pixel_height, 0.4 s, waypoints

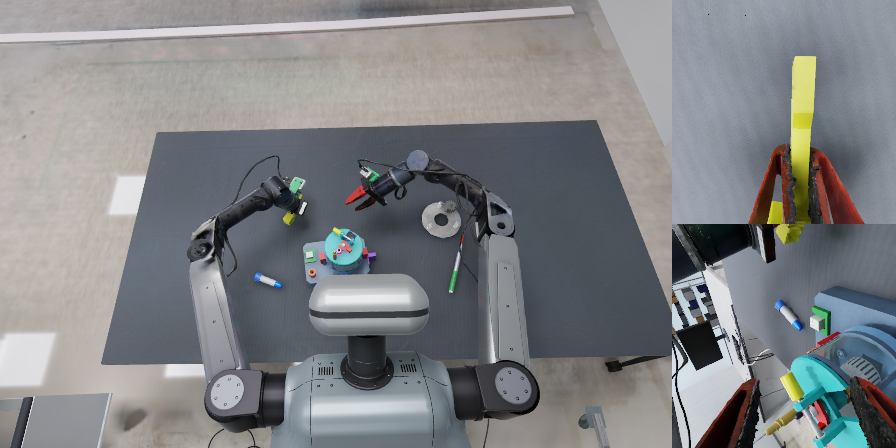R 33 983 494, -79 55 -28, 58 81 -5, 43. L -165 1135 557, 11 97 23, 92 -1 -39, 8. Camera 1189, -2 92 40, 100 2 0

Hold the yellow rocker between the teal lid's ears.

R353205207500500500501 L296209057499496497492
